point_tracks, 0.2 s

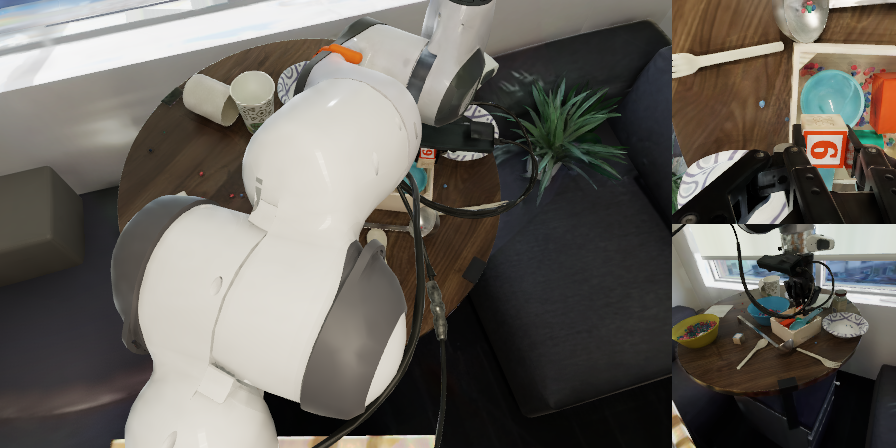R 164 -124 902, 2 46 89, -99 -10 8, 30. Camera 861, 0 -45 -89
0: (437.1, 111.8, 0.796)
1: (440.7, 156.7, 0.900)
2: (412.7, 154.4, 0.904)

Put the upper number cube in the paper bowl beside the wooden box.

0: (453.8, 97.9, 0.815)
1: (445.9, 142.4, 0.921)
2: (434.8, 141.6, 0.922)
